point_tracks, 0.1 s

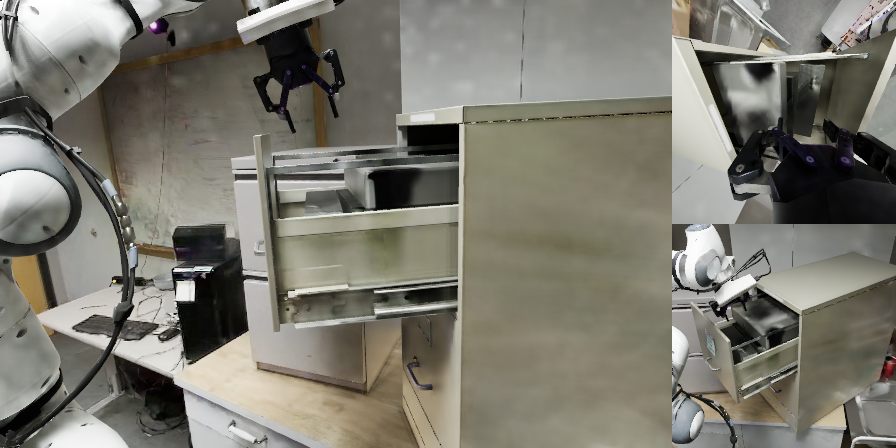R -37 -173 710, 32 87 38, -94 33 3, 72. Camera 750, -6 -97 -23
0: (289.0, 49.7, 0.664)
1: (340.0, 113.1, 0.709)
2: (289.0, 131.5, 0.711)

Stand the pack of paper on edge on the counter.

0: (305.4, 70.9, 0.675)
1: (348.8, 137.0, 0.719)
2: (296.8, 149.8, 0.718)
